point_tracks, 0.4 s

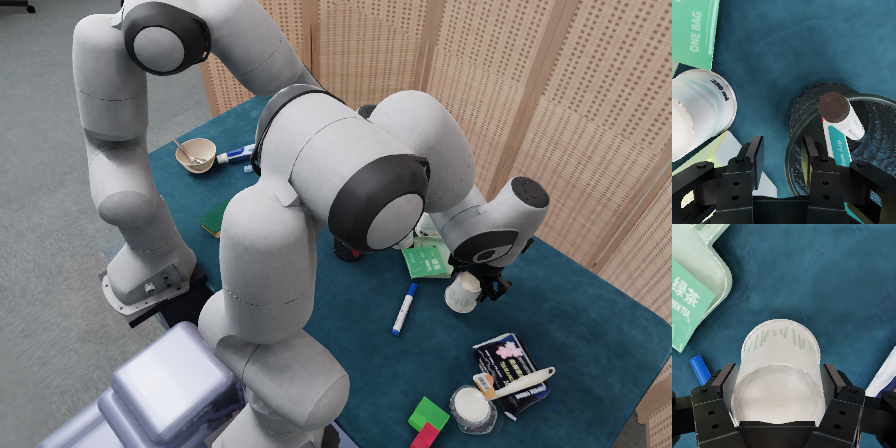R 290 135 1052, -8 57 81, 69 62 -37, 59. L 81 -6 1196, 1 63 77, -92 31 -24, 28. Camera 1010, 0 -63 -77
0: (487.5, 257.3, 0.954)
1: (454.7, 273.8, 1.066)
2: (483.2, 297.9, 1.038)
10: (370.7, 188.3, 1.103)
11: (359.9, 224.6, 1.190)
12: (377.3, 218.7, 1.201)

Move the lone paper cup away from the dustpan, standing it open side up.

0: (471.6, 252.0, 0.930)
1: (427.1, 251.0, 1.038)
2: (449.9, 279.9, 1.037)
10: (364.1, 162.0, 1.058)
11: (349.2, 209.7, 1.129)
12: (383.9, 196.7, 1.151)
